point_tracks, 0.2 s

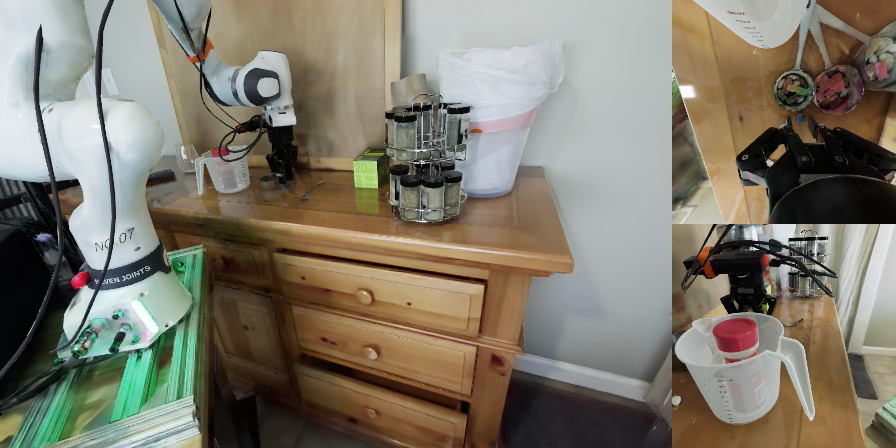R -154 -141 1010, 5 89 46, 43 -44 79, 34. Camera 350, -10 -88 -46
0: (281.1, 139.3, 0.954)
1: (281.1, 181.2, 0.989)
2: (290.7, 175.5, 1.031)

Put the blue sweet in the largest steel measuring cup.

0: (281.6, 143.4, 0.960)
1: (281.6, 184.8, 0.997)
2: (290.7, 178.8, 1.039)
